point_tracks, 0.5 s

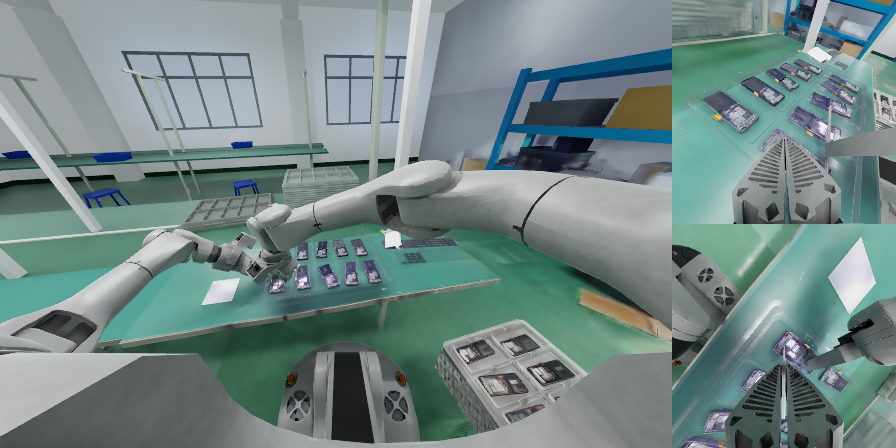R -190 203 716, -9 60 79, -75 -57 34, 7. L -238 192 781, 60 40 69, 70 16 -70, 0. Base. Camera 586, -2 -86 -50
0: (280.9, 264.3, 0.621)
1: (287.5, 280.8, 0.712)
2: (282.8, 276.0, 0.721)
10: (250.6, 263.8, 0.698)
11: (278.7, 272.1, 0.774)
12: (276.3, 270.5, 0.788)
base: (0.000, 0.000, 0.000)

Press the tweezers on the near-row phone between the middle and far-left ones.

0: (280.8, 264.2, 0.621)
1: (286.8, 280.2, 0.712)
2: (283.3, 276.6, 0.719)
10: (251.1, 263.1, 0.699)
11: (279.2, 271.1, 0.775)
12: (276.8, 269.5, 0.789)
